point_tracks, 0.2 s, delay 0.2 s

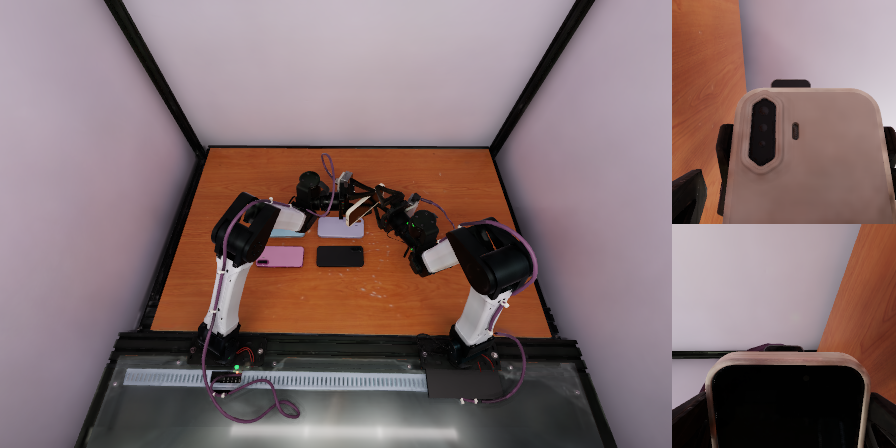R 123 -78 874, -54 -70 46, 3 54 84, 75. L 98 -65 874, 100 1 -1, 0 -54 -84, 88. Camera 851, -2 -52 -85
0: (404.2, 226.5, 0.819)
1: (379.4, 187.3, 0.834)
2: (376.4, 207.1, 0.914)
10: (328.4, 201.2, 0.875)
11: (371.1, 190.1, 0.829)
12: (367.5, 212.4, 0.920)

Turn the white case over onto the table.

0: (404.2, 226.5, 0.819)
1: (378.7, 191.9, 0.852)
2: (377.0, 203.2, 0.897)
10: (327.8, 200.2, 0.866)
11: (370.8, 189.0, 0.818)
12: (367.4, 211.0, 0.911)
